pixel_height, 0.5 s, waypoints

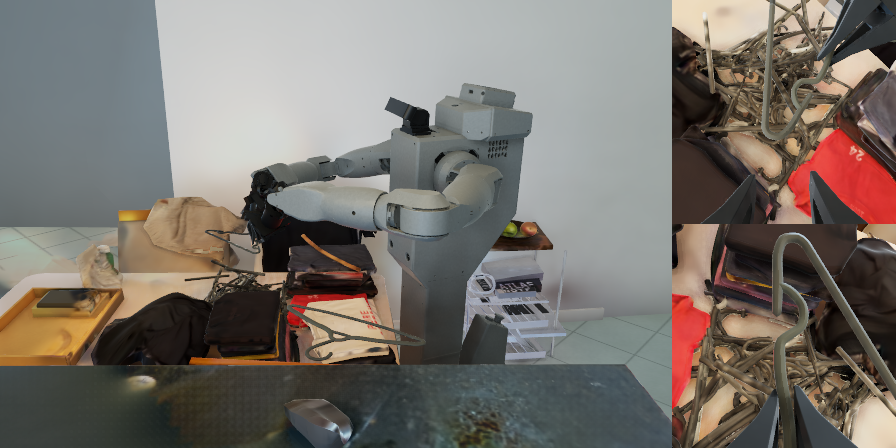R -260 714 1791, -4 73 -69, -95 -23 -19, 10. L -215 645 1651, -33 77 54, 71 -18 68, 32. Base. Head -6 64. Camera 963, 0 34 94, 100 0 0

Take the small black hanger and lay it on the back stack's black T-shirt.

R264242251502497501490 L263237320501506501501
